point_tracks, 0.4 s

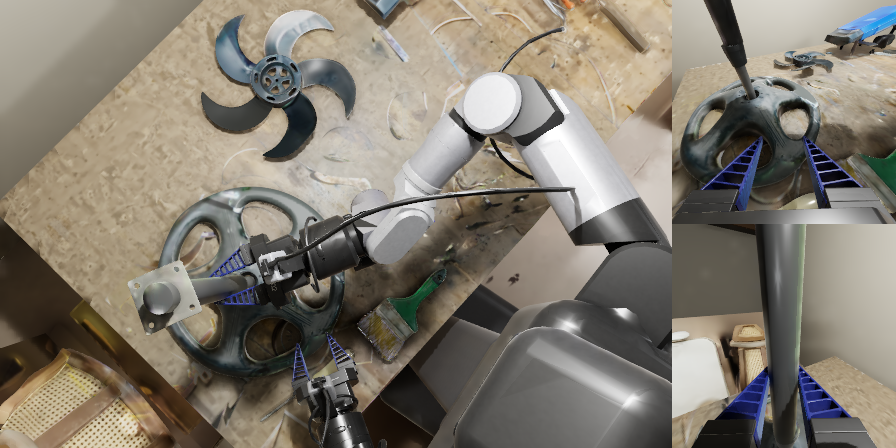R -195 107 838, -93 37 -2, -37 -93 8, 37. L -45 234 1024, -33 -81 48, 93 -35 3, 60. Camera 1166, 0 -9 -100
0: (285.0, 262.8, 0.840)
1: (222.0, 306.6, 0.835)
2: (209.7, 273.6, 0.840)
10: (332.9, 401.6, 0.966)
11: (332.1, 334.9, 1.025)
12: (294.3, 349.6, 1.023)

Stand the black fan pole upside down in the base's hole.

0: (285.2, 262.5, 0.849)
1: (218.8, 295.2, 0.845)
2: (214.6, 283.7, 0.847)
10: (332.9, 401.6, 0.966)
11: (332.6, 334.8, 1.025)
12: (293.9, 349.7, 1.023)
